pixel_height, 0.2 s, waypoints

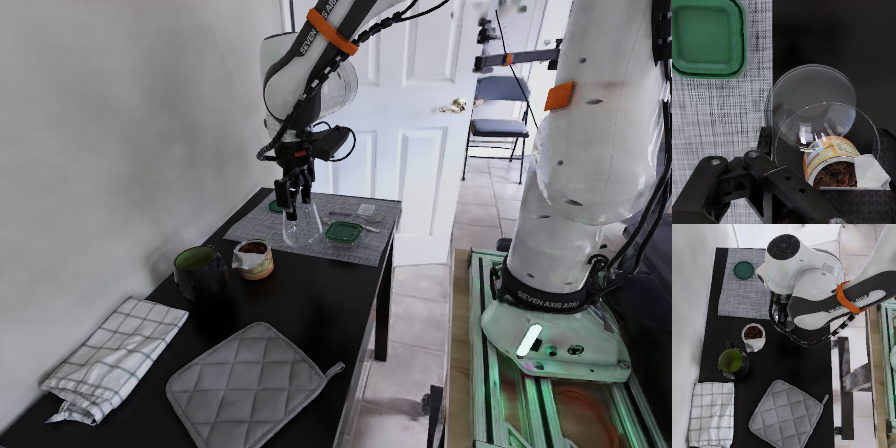R -97 383 679, 0 100 -1, -33 -1 -94, 73. Camera 541, -2 53 85, 100 4 0

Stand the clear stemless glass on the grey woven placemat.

R299203147501500500460
